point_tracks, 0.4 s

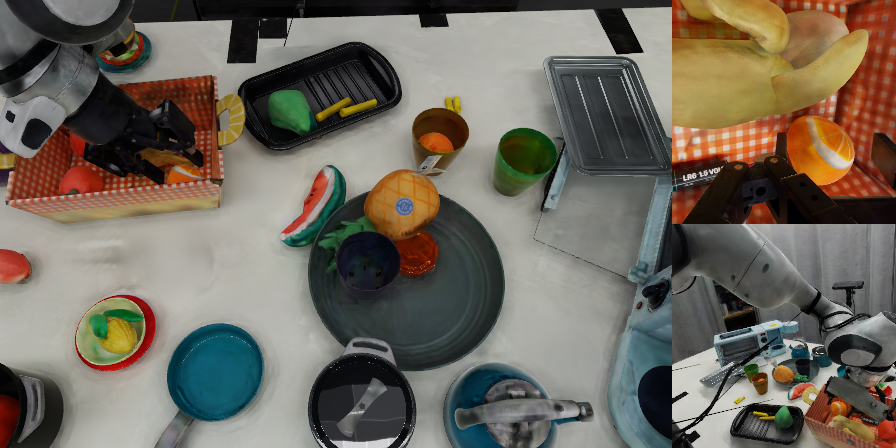R -218 -77 668, 43 40 81, 89 -32 -32, 65. Camera 617, -1 -45 -89
0: (108.1, 117.7, 0.571)
1: (155.0, 178.8, 0.681)
2: (203.3, 156.8, 0.654)

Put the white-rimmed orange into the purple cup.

0: (108.0, 125.8, 0.576)
1: (154.4, 187.8, 0.684)
2: (202.3, 166.1, 0.657)
